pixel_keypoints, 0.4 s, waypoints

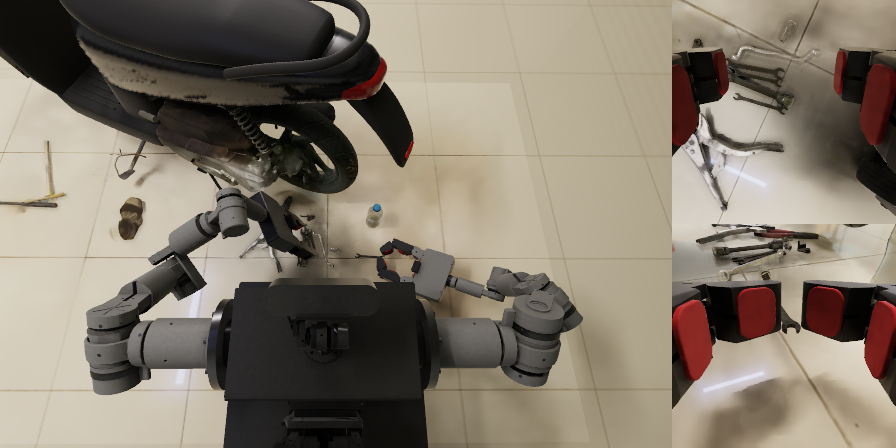R 165 129 1412, -84 -27 47, 43 -86 28, 2. L -113 57 1279, 35 28 90, 37 83 -41, 106. Camera 1425, 1 -36 -93

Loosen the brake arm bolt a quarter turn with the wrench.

R568561498540549499540546497 L460513510480549509470504508
